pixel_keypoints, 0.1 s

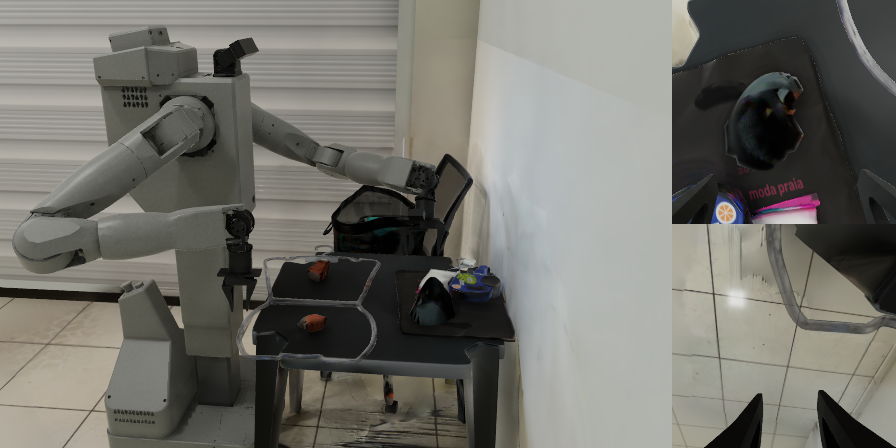R -239 205 1467, -3 99 16, 100 2 4, 33. L 247 77 1690, -8 98 -16, -93 -2 37, 87. Camera 830, 0 -94 -34

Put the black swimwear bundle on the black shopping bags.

done
